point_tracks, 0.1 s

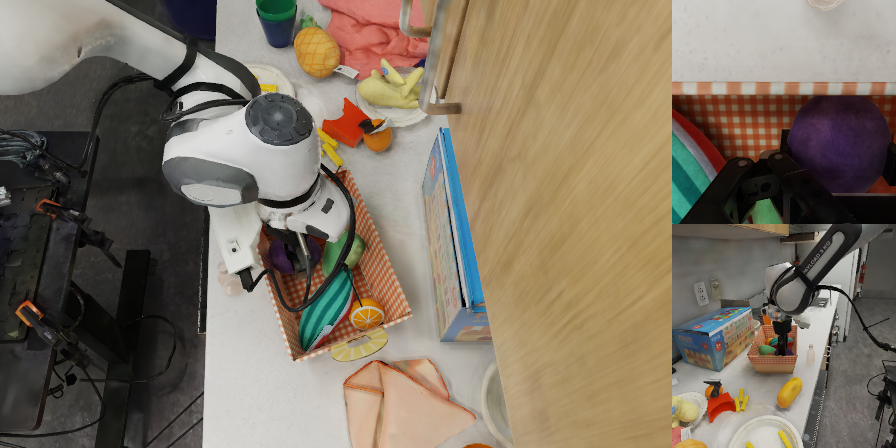R -67 48 888, -2 47 88, -34 -84 43, 60. Camera 848, 0 -46 -89
0: (290.1, 218.4, 0.782)
1: (301.7, 276.4, 0.871)
2: (286.2, 233.1, 0.905)

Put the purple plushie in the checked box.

0: (292.5, 219.2, 0.784)
1: (301.7, 265.3, 0.881)
2: (294.0, 243.9, 0.899)
